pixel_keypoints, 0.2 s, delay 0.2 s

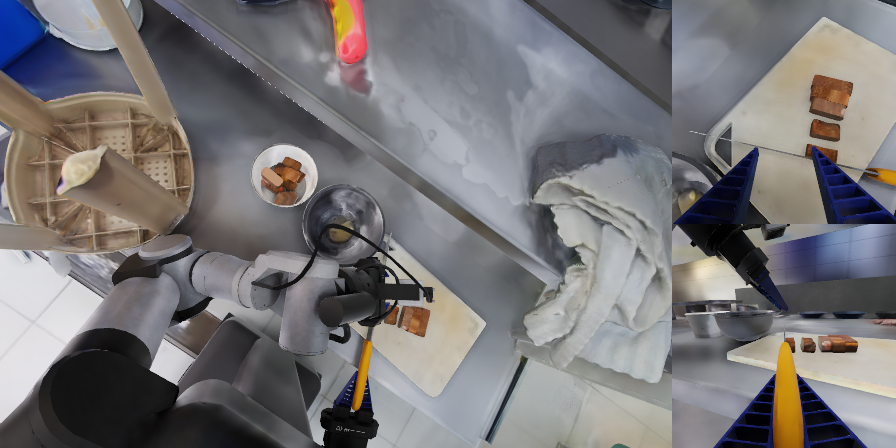R 54 329 702, 25 -97 5, 96 26 14, 19. L 105 136 676, 54 12 83, -1 99 -14, 54. Camera 760, 18 -17 -97

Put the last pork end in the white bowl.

R511811500520726502529729498 L532617514555648510559590514
